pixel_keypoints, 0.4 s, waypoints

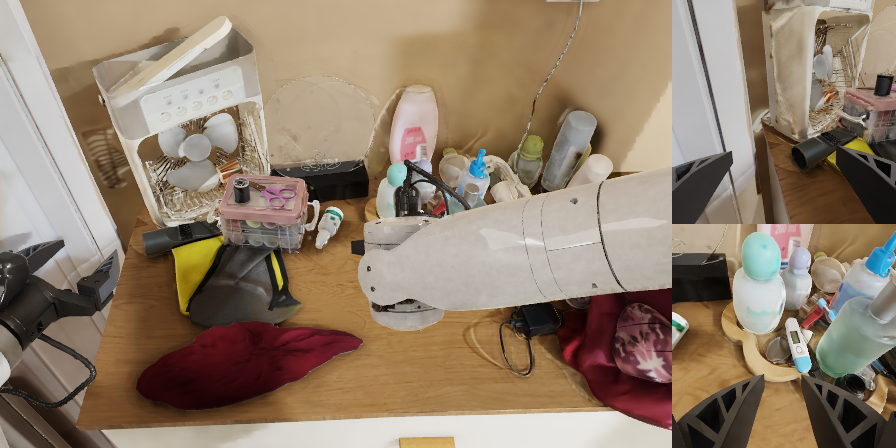R 109 28 751, 17 -9 98, 98 -3 -17, 29. L -340 39 698, 22 -53 82, 97 18 -14, 90. Camera 661, 1 -65 -76

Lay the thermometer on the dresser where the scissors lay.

R583547544574526536603527534
